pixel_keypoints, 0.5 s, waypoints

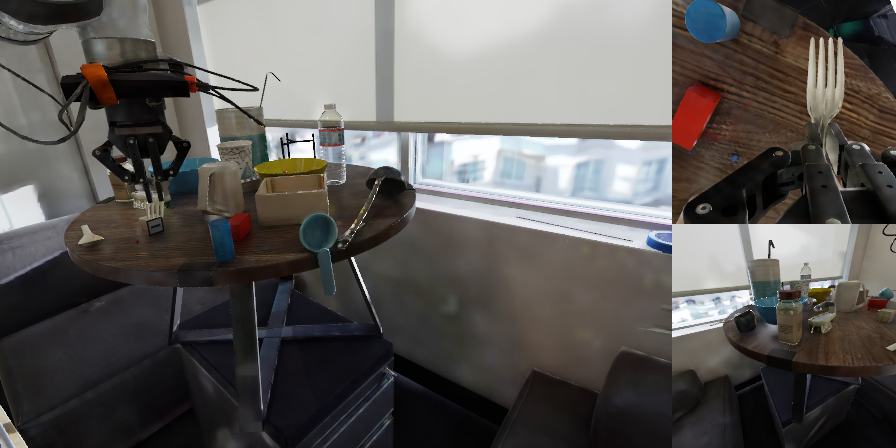R -281 -41 553, 4 93 36, -92 18 -36, 12. Camera 241, -5 -93 -37

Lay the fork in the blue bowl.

R309273707333373702323375720
